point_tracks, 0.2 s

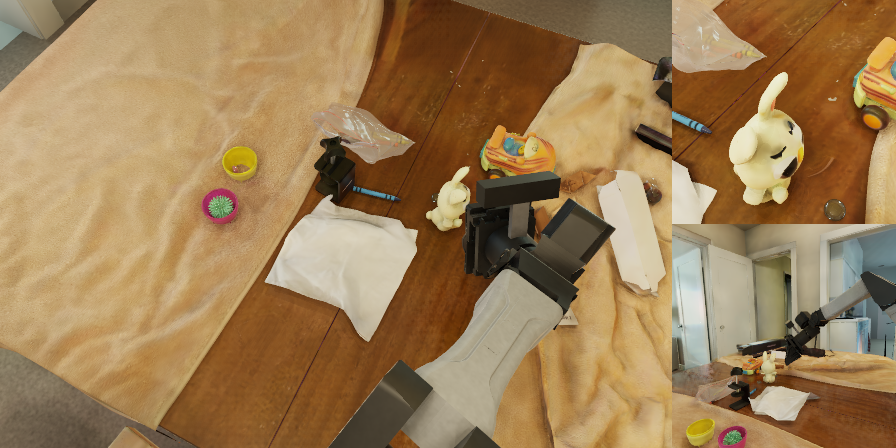R 208 28 745, -14 -43 89, 99 -14 8, 34. Camera 752, 0 -47 -88
0: (514.9, 287.4, 0.638)
1: (460.0, 246.0, 0.743)
2: (495.7, 240.6, 0.747)

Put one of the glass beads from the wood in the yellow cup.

0: (527.7, 294.9, 0.658)
1: (471.3, 252.3, 0.761)
2: (506.4, 246.9, 0.767)
